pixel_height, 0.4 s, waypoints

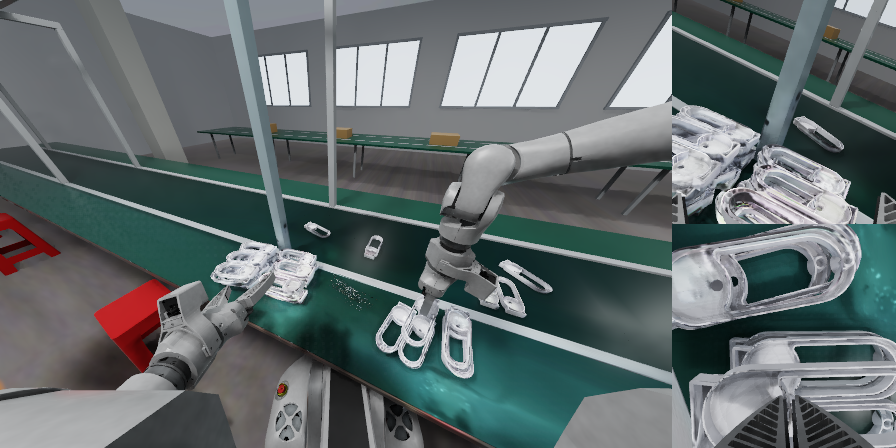R 250 496 311, 0 100 0, -64 0 -77, 4. L -229 404 332, 2 35 94, 95 -30 10, 119. Base. Camera 611, 0 55 84, 100 0 0

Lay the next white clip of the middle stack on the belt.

R426310117499509500496 L250283207500500500499 B500500500
